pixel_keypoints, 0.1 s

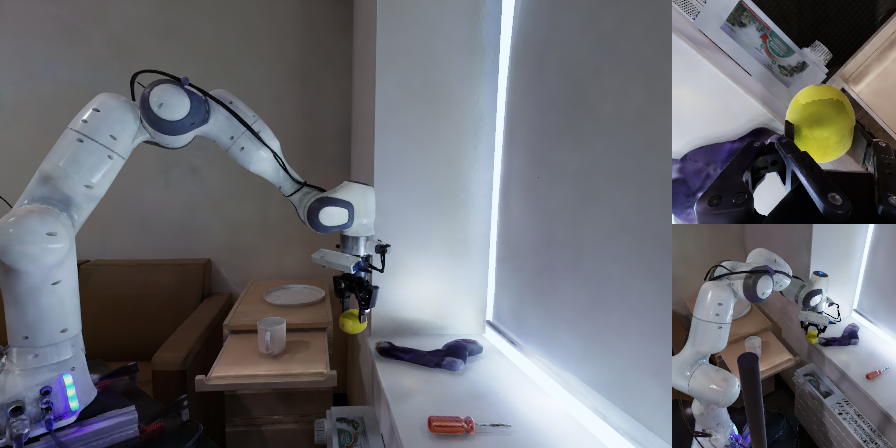R 46 239 960, -4 99 14, -69 -13 71, 57. Camera 527, 0 -99 -12

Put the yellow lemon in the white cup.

R505564520508632531499627502
